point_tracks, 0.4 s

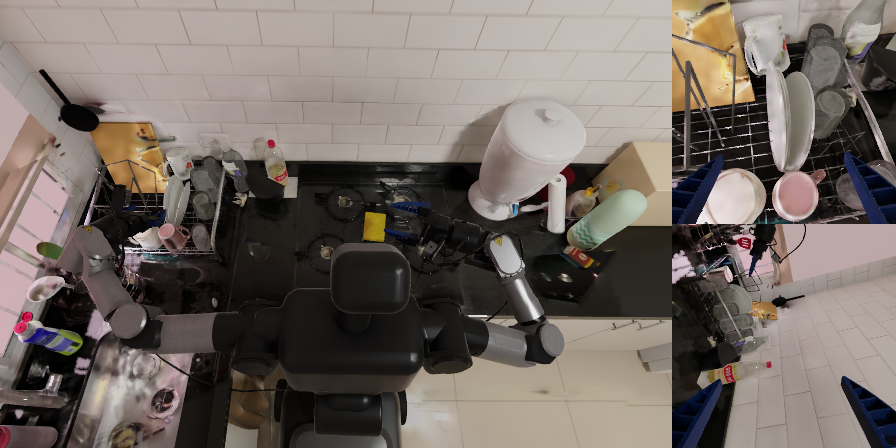R 158 -16 1044, -96 -25 12, 7 -65 -76, 101. L -604 -43 1190, 16 -38 91, 99 12 -12, 101. Camera 1271, 2 -48 -88
0: (434.1, 228.7, 1.029)
1: (388.1, 231.7, 1.090)
2: (396.0, 203.4, 0.998)
10: (123.1, 225.1, 1.081)
11: (166.1, 213.0, 1.183)
12: (131.2, 208.6, 1.198)

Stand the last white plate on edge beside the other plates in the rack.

done
